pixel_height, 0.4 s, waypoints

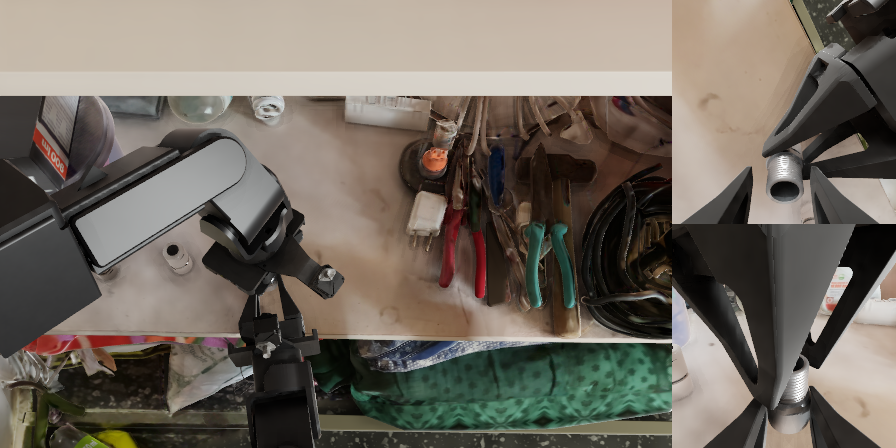R -97 684 255, -16 0 99, 99 1 16, 25. L -97 656 261, 0 100 1, -54 1 -84, 37. Camera 728, -2 90 44, 100 2 0

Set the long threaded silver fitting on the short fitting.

R267282044500500500475 L264266078499500500501
